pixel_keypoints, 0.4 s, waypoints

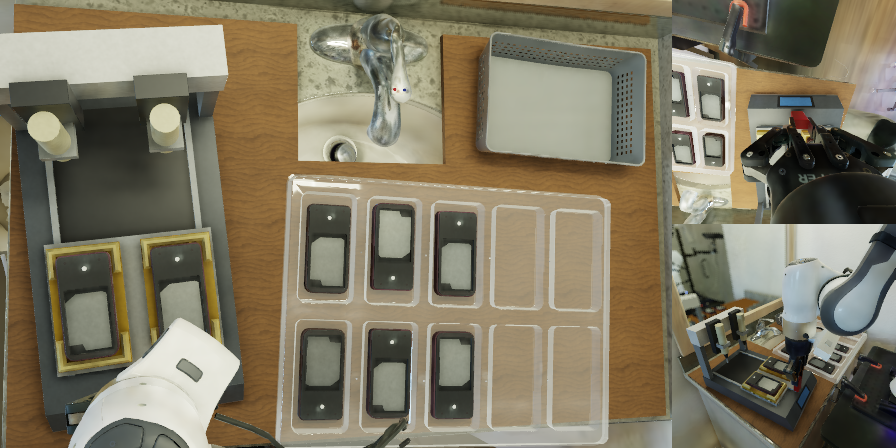R -197 174 721, -25 8 97, -96 10 -26, 27. Camera 868, 23 -7 -97

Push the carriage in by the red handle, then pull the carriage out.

R308803501355756507269777495
